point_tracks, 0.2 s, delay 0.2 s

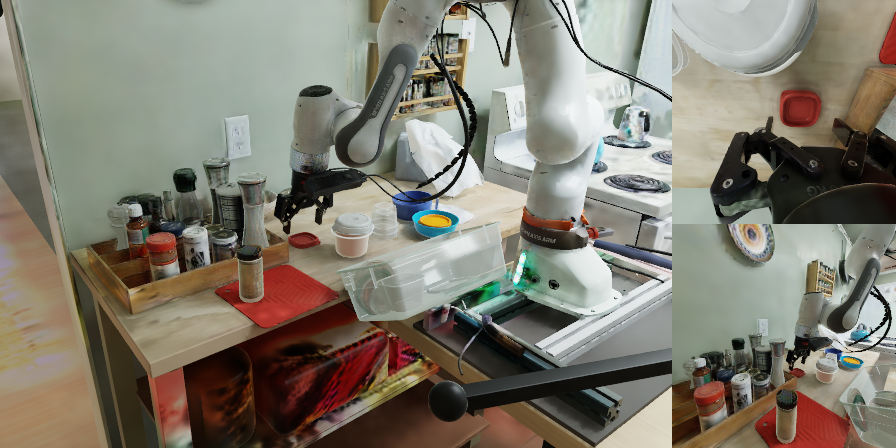R -81 10 1344, -12 84 52, -80 23 -56, 87. Camera 572, 0 -92 -39
0: (307.0, 184.4, 1.282)
1: (320.5, 223.0, 1.374)
2: (283.7, 233.6, 1.315)

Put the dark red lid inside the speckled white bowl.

0: (307.3, 193.7, 1.291)
1: (320.3, 231.3, 1.385)
2: (284.2, 242.5, 1.323)
